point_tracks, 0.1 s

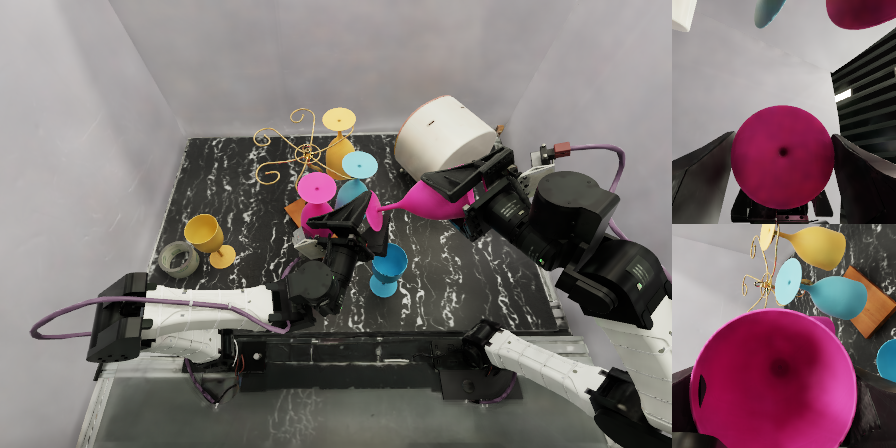R 173 -54 531, -41 -59 69, 51 49 71, 81. L 67 -26 588, 30 -87 39, -52 -49 -70, 75. Camera 852, -3 -51 -86
0: (495.6, 236.4, 0.447)
1: (431.6, 173.3, 0.495)
2: (448.5, 207.5, 0.566)
10: (354.1, 270.4, 0.542)
11: (360.5, 195.2, 0.555)
12: (383.5, 222.4, 0.621)

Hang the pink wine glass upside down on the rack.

0: (489.3, 240.7, 0.456)
1: (434.9, 170.3, 0.484)
2: (434.2, 202.8, 0.559)
10: (342.0, 265.1, 0.526)
11: (360.5, 192.9, 0.547)
12: (368.1, 217.3, 0.609)
